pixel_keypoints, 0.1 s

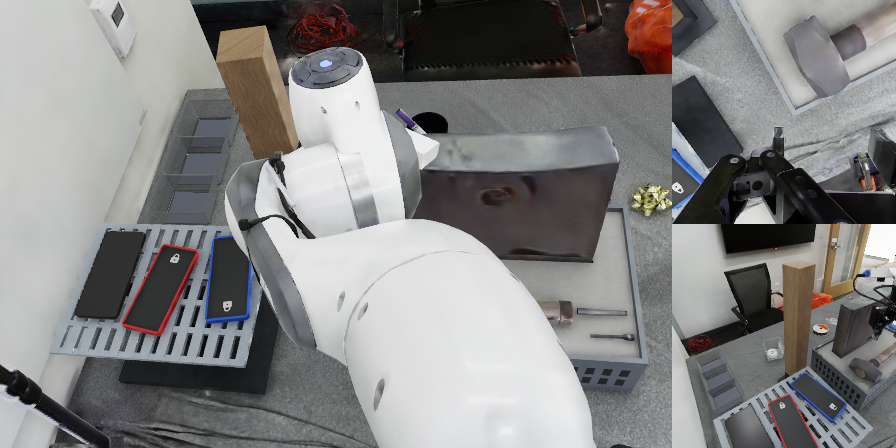R 40 41 869, 14 54 83, 78 45 -43, 65. Camera 1066, -16 -56 -81

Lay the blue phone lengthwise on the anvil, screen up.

R449454529439520520498545526
